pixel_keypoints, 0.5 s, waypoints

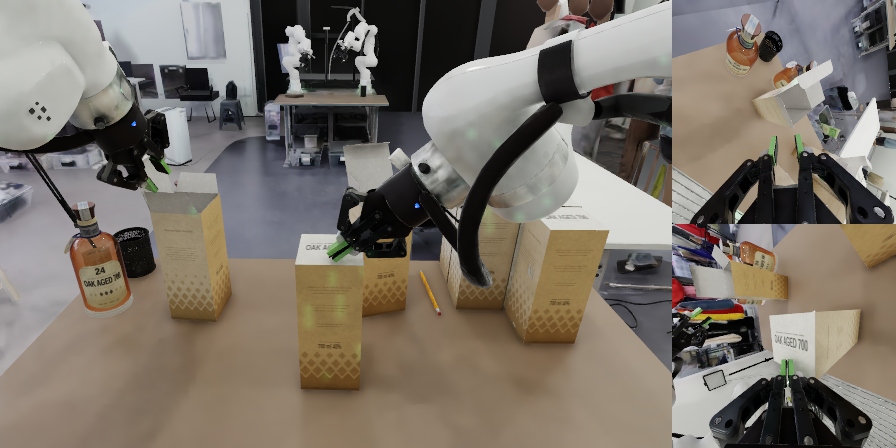R 3 39 636, -72 55 43, 68 68 27, 0. L -294 -77 700, 4 46 89, 39 -83 41, 27. Camera 580, 0 -90 -43

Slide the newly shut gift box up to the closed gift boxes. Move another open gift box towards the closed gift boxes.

R489426396444532416485557400 L294361550326421541316456529
